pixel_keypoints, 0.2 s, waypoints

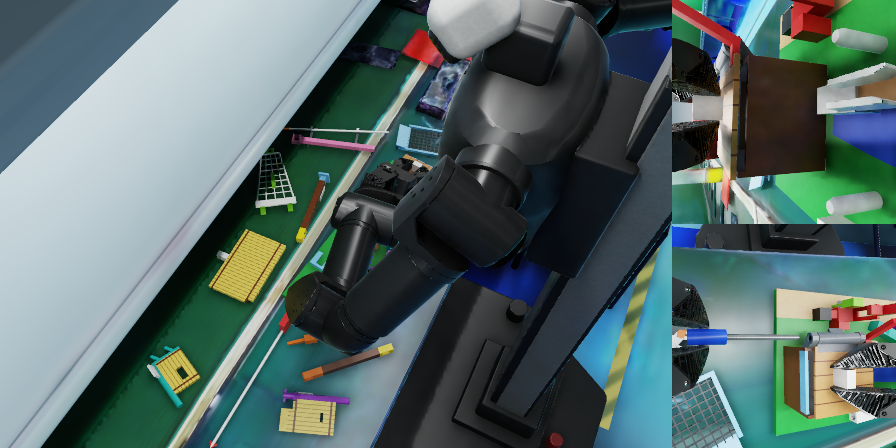R 307 -209 1564, -28 83 48, -83 -46 32, 14. L 186 -130 1505, 48 -31 82, -83 -47 31, 20. Camera 1265, 0 -56 -83

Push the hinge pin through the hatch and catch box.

R646301498630373500622368497 L560435500576411499587419501
